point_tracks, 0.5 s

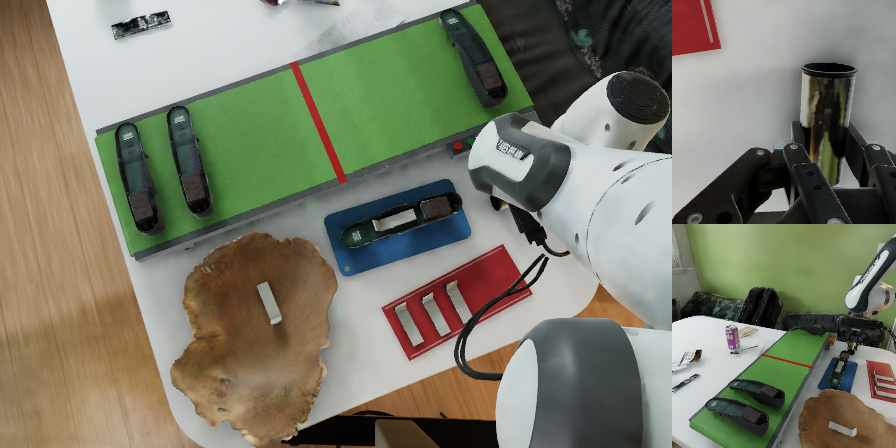R 319 -54 876, -1 24 97, -31 -92 22, 33. Camera 854, 1 -24 -97
0: (552.0, 168.3, 0.760)
1: (528.9, 206.8, 0.870)
2: (516.7, 178.4, 0.882)

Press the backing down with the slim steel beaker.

0: (552.4, 167.5, 0.759)
1: (532.6, 214.5, 0.866)
2: (513.6, 170.7, 0.885)
